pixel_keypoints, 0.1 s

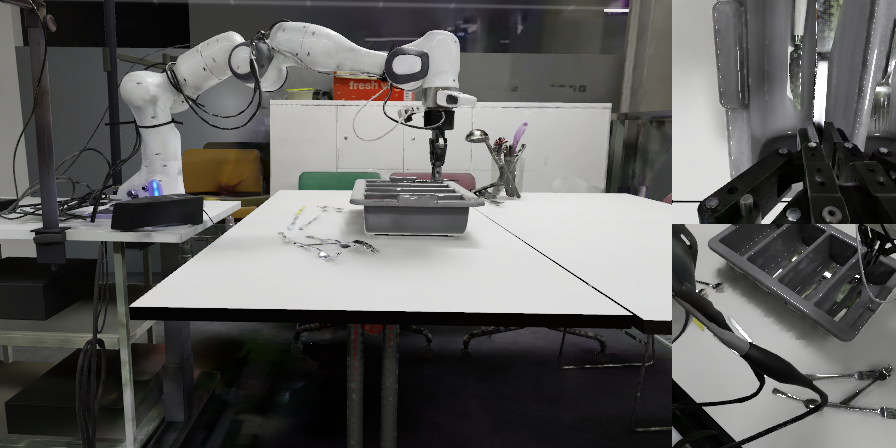R 254 -120 1259, -1 98 17, 5 -17 98, 10. Camera 266, 0 -98 -18

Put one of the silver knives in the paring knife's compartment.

R603362501602434506601433498
